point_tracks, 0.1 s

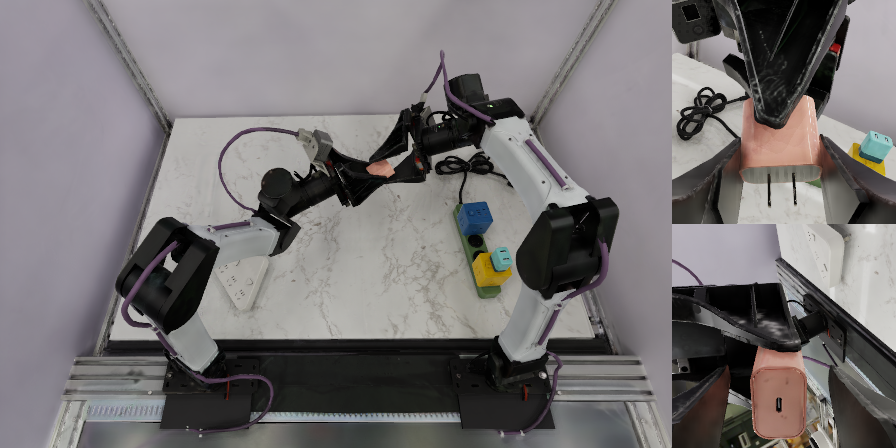R 94 -116 742, -87 17 45, 47 56 69, 60. L 78 -104 737, 88 -47 -4, 31 64 -70, 42. Camera 855, -3 -50 -87
0: (442.5, 150.4, 0.687)
1: (374.7, 152.4, 0.714)
2: (389.8, 179.0, 0.769)
10: (322.0, 200.4, 0.742)
11: (381.1, 180.8, 0.715)
12: (369.0, 163.8, 0.759)

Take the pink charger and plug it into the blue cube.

0: (442.5, 149.8, 0.687)
1: (375.0, 152.4, 0.715)
2: (389.5, 177.7, 0.767)
10: (322.0, 200.4, 0.742)
11: (376.8, 174.8, 0.730)
12: (373.0, 169.4, 0.744)
